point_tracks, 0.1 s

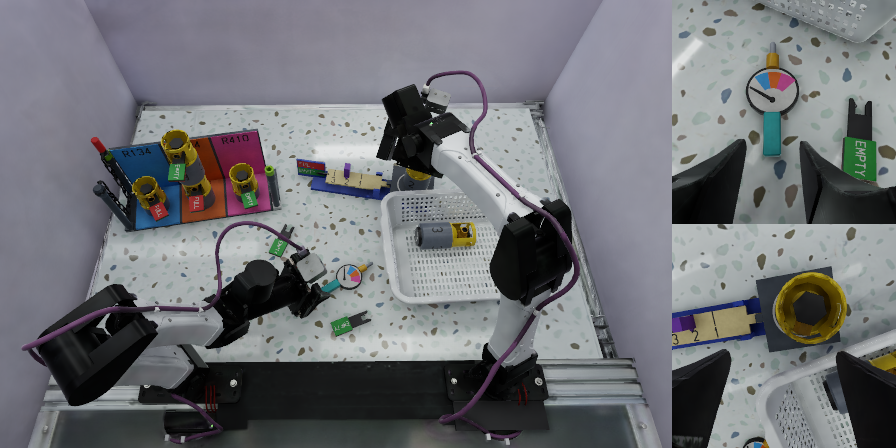R 164 -139 984, 19 -17 97, 94 33 -13, 84. L -33 131 967, 79 -23 57, 52 75 -42, 45. Camera 967, 0 -49 -87
0: (409.7, 161.8, 0.868)
1: (388.7, 152.5, 0.991)
2: (434.8, 167.4, 0.977)
10: (271.4, 303.8, 0.898)
11: (328.2, 297.7, 0.953)
12: (312.8, 273.2, 0.980)

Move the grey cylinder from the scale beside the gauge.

0: (411.7, 163.6, 0.870)
1: (392.1, 155.1, 0.994)
2: (438.7, 169.8, 0.977)
10: (271.9, 303.0, 0.898)
11: (328.8, 296.6, 0.952)
12: (313.3, 272.1, 0.979)
